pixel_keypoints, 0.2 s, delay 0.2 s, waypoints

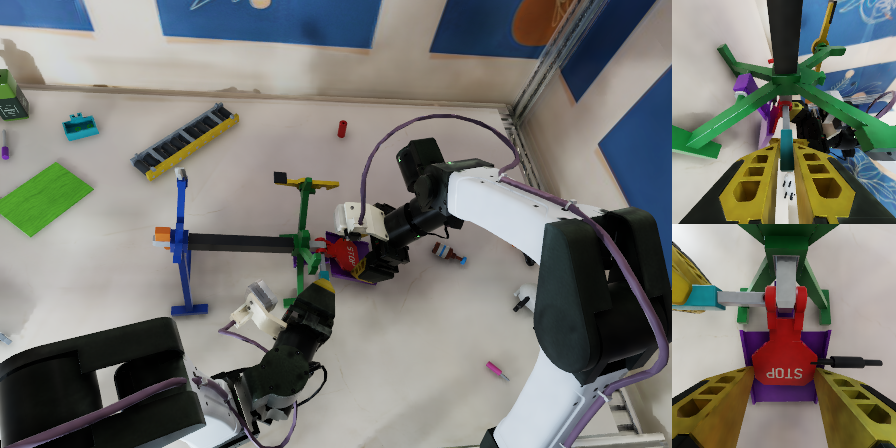R 31 51 746, -67 44 60, -11 -86 50, 59. L -20 96 673, 34 -72 60, 30 -52 -80, 12. Camera 699, 12 -53 -84

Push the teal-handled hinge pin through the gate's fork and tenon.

R572500498520573503515520495 L456690508489581512485590499
